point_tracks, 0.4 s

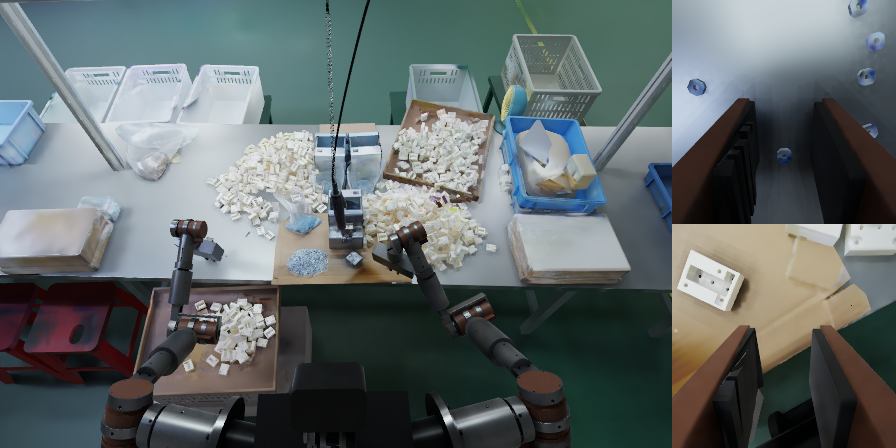R 206 155 1384, 15 36 92, 86 41 -30, 21. L -472 123 1506, 9 39 92, 96 23 -19, 20. Camera 1311, -2 -56 -83
0: (395.2, 259.0, 1.274)
1: (390.3, 266.0, 1.390)
2: (400.9, 271.2, 1.378)
10: (198.1, 246.0, 1.396)
11: (215.7, 258.0, 1.502)
12: (206.1, 255.4, 1.510)

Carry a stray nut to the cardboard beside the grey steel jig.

0: (395.2, 259.1, 1.274)
1: (390.5, 266.2, 1.390)
2: (400.7, 271.2, 1.378)
10: (198.2, 246.1, 1.396)
11: (213.6, 257.5, 1.504)
12: (208.4, 256.1, 1.508)
